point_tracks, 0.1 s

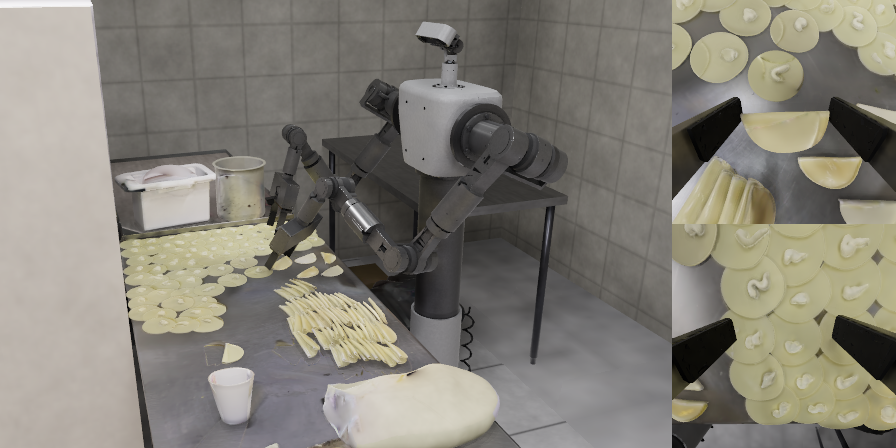R -210 10 2304, -27 94 23, -33 -31 89, 94. L -175 107 2053, -45 66 60, 53 -35 77, 84. Camera 862, 0 -94 -34
0: (283.4, 193.5, 2.277)
1: (278.8, 232.2, 2.254)
2: (270.5, 221.6, 2.355)
10: (294.8, 233.4, 1.981)
11: (288.5, 252.6, 2.094)
12: (268.0, 265.8, 2.013)

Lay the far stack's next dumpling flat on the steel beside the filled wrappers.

10: (296.3, 236.4, 1.990)
11: (289.7, 255.6, 2.102)
12: (269.7, 268.5, 2.022)
